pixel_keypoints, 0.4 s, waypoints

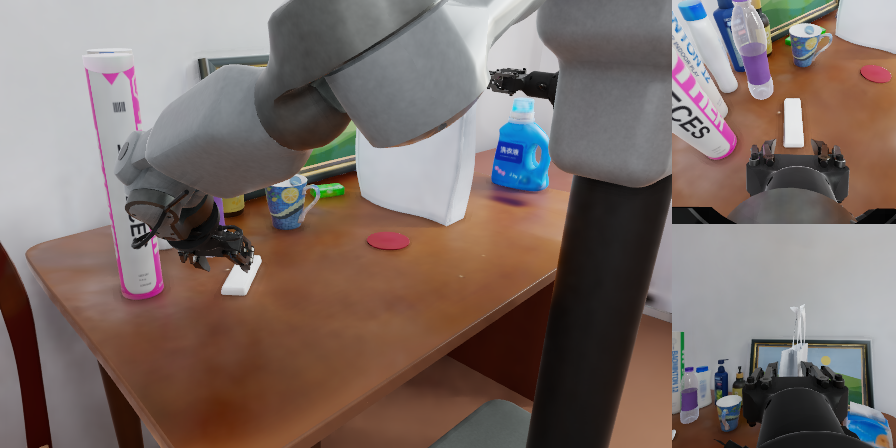R 271 -307 1084, -85 -26 46, 52 -34 78, 41. L -175 72 848, 6 44 90, 100 3 -8, 63. Camera 446, 0 -93 -38

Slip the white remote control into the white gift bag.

R689290500626281502634276498 L386549574427590566377588564
